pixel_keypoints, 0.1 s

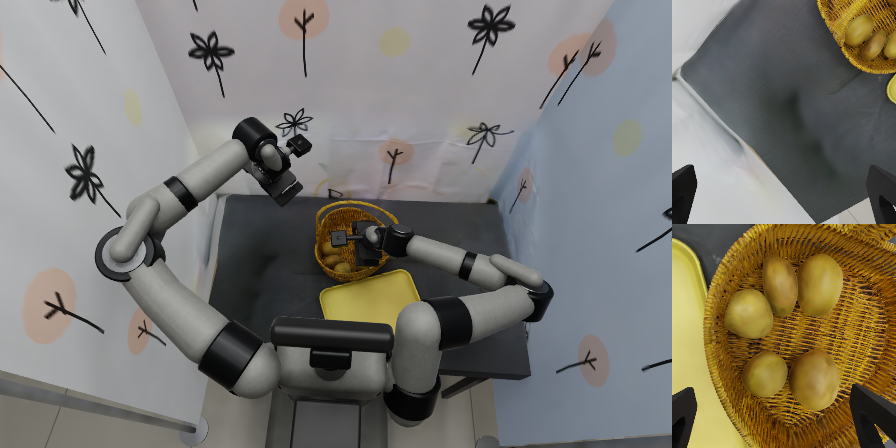R 62 74 1154, -32 34 88, -8 -94 34, 82. L -143 -91 953, 0 24 97, 70 69 -17, 89. Camera 1197, 2 -51 -86

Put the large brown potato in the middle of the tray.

R535512512528561512518508513 L432416501
